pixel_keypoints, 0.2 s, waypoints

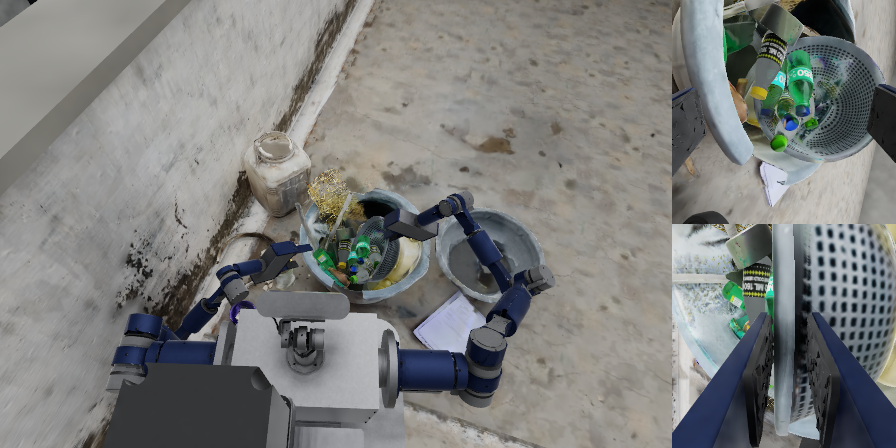R 186 43 1354, -42 29 86, 89 31 33, 16. L -119 109 1317, 63 -9 78, 56 -64 -53, 86. Camera 1554, 2 -53 -85

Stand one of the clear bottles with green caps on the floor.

R579504497554516497559519494 L439557500474533498457562502
